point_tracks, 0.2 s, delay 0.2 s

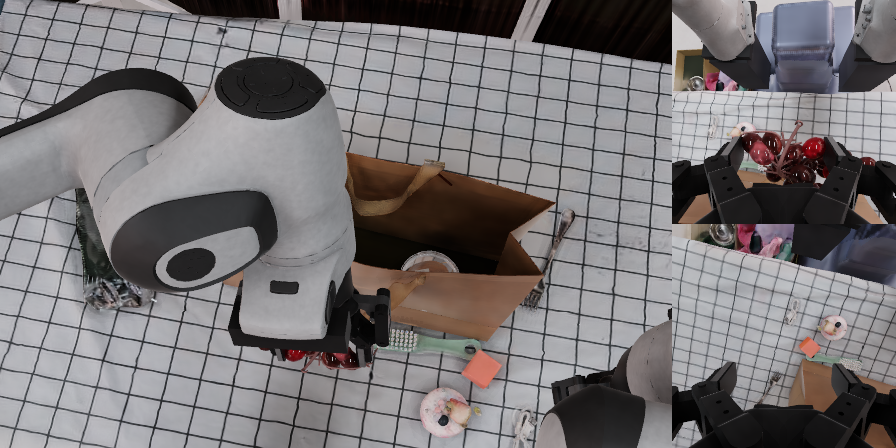R 280 172 768, 0 31 95, -100 7 -2, 85. L -14 122 739, 9 64 76, -99 -5 15, 69. Camera 1111, 0 -31 -95
0: (662.3, 381.8, 0.654)
1: (665.5, 391.1, 0.769)
2: (562.4, 398.7, 0.767)
10: (307.4, 277.0, 0.648)
11: (277.0, 347.0, 0.746)
12: (367.8, 353.6, 0.732)

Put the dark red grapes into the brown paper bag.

0: (662.8, 381.8, 0.653)
1: (665.9, 391.1, 0.769)
2: (562.6, 398.8, 0.767)
10: (349.3, 179.3, 0.663)
11: (331.3, 267.9, 0.752)
12: (381.0, 271.6, 0.744)
